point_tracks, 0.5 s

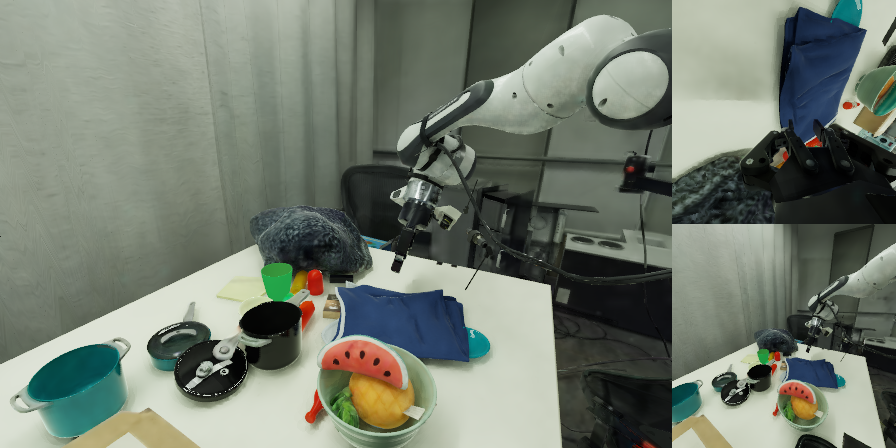R 149 108 808, -36 92 -13, -19 -22 -96, 40. Camera 449, -1 -95 -32
0: (412.4, 222.8, 0.824)
1: (396.7, 268.7, 0.837)
2: (396.3, 266.6, 0.779)

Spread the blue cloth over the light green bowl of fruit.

0: (413.2, 242.5, 0.877)
1: (397.7, 286.1, 0.855)
2: (397.6, 277.8, 0.804)
